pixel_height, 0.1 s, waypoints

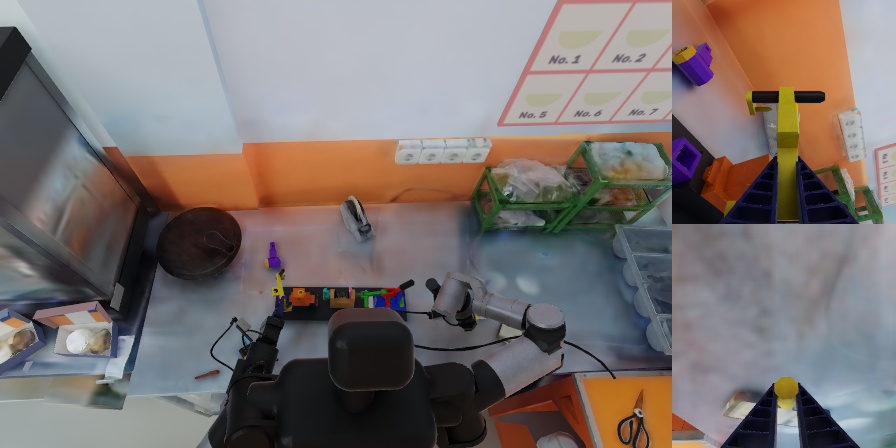R 475 1277 417, 42 91 2, -4 0 100, 16. L -168 1178 443, 18 2 98, 37 -93 -5, 15. Camera 1320, 1 85 53, 100 -1 0

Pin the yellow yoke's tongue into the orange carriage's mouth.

R471317043500501499484 L289298147499508490485
